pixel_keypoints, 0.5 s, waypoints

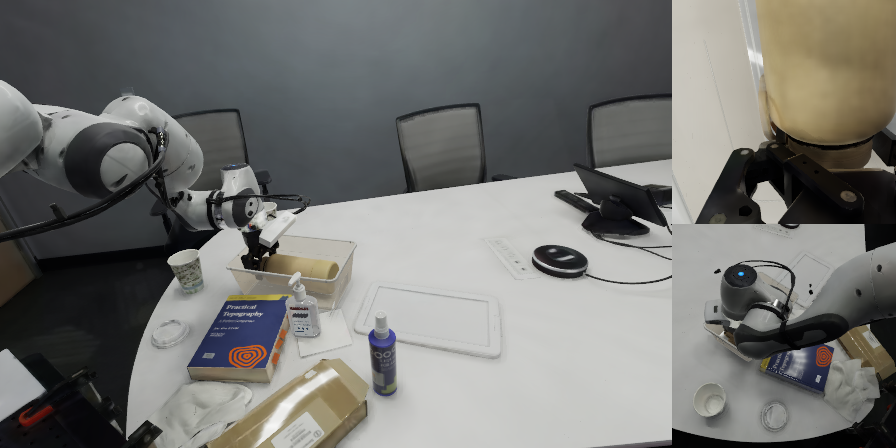R -210 140 1083, 14 83 53, -43 54 -72, 75. Camera 634, -10 -88 -46

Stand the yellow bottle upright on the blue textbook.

R421516494435557478427572510
